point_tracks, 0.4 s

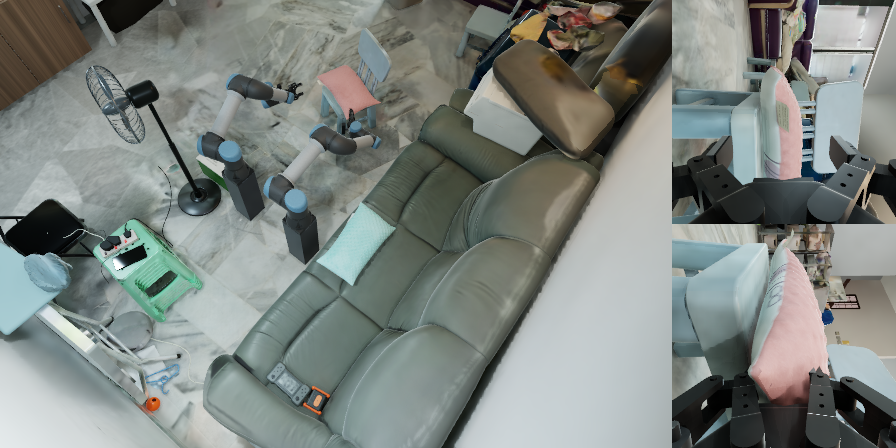R 100 -775 3128, -10 -89 45, 0 -45 -89, 31. L -239 -952 3213, 89 -41 21, 0 -45 -89, 85. Camera 2771, 0 -45 -89
0: (352.6, 124.9, 3.074)
1: (350.4, 113.5, 3.151)
2: (350.6, 108.6, 3.105)
10: (286.6, 94.9, 3.188)
11: (301.5, 83.4, 3.166)
12: (302.5, 94.1, 3.260)

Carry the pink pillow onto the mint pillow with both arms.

0: (352.7, 125.9, 3.079)
1: (350.2, 112.0, 3.132)
2: (350.3, 110.3, 3.114)
10: (286.6, 94.9, 3.187)
11: (301.5, 83.4, 3.166)
12: (302.6, 94.1, 3.259)
